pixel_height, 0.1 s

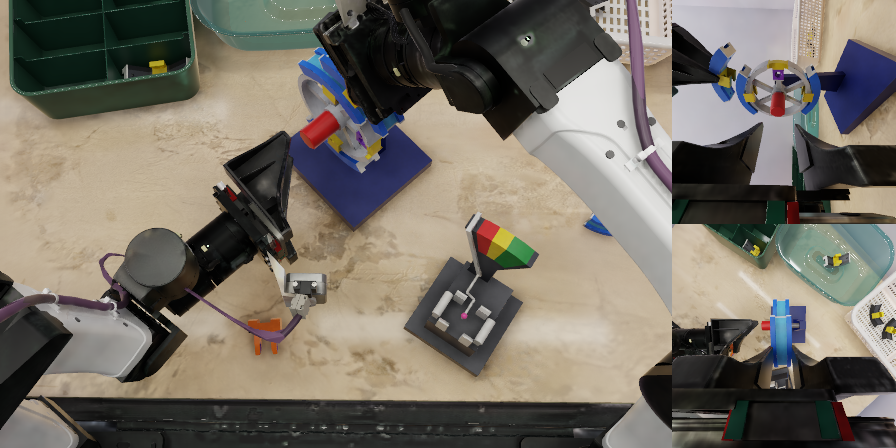R 23 577 348, -44 75 50, 74 -1 67, 30. L -62 689 320, 75 -1 66, 2 100 -1, 50. Camera 848, -1 94 33, 100 1 0

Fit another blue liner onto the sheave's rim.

R366082272500500501486 L292152157499499501501
